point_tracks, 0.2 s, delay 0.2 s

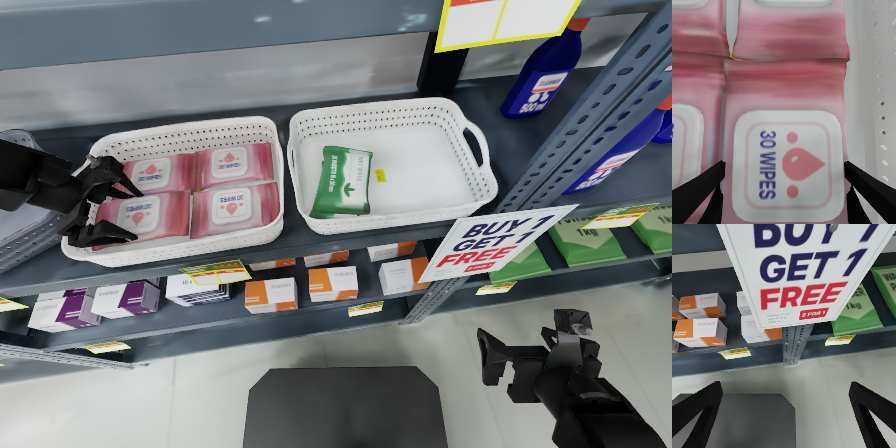R 276 173 461, -1 -30 95, 100 -1 1, 99. L -343 -10 514, 51 34 79, 18 86 -48, 78. Base. Camera 466, 0 -50 -87
0: (574.9, 404.0, 0.347)
1: (476.5, 336.3, 0.461)
2: (553.2, 335.2, 0.462)
10: (48.0, 188.0, 0.420)
11: (132.6, 243.5, 0.491)
12: (140.7, 195.1, 0.538)
base: (0.000, 0.000, 0.000)

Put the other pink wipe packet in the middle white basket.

0: (575.0, 404.0, 0.347)
1: (476.6, 336.4, 0.461)
2: (553.2, 335.2, 0.462)
10: (53.5, 190.9, 0.424)
11: (135.7, 244.9, 0.495)
12: (144.0, 200.2, 0.540)
base: (0.000, 0.000, -0.001)
